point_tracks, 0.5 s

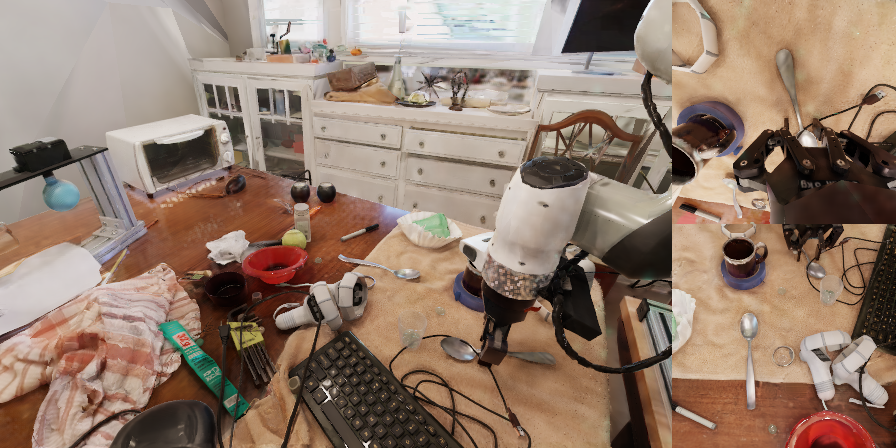R 264 220 573, 3 83 56, -40 52 -75, 42. Camera 512, -1 -86 -52
0: (503.3, 301.7, 0.506)
1: (486.9, 335.3, 0.596)
2: (484.8, 364.0, 0.549)

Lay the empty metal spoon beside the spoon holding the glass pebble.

0: (509.2, 304.5, 0.502)
1: (491.1, 350.4, 0.572)
2: (491.0, 359.6, 0.556)
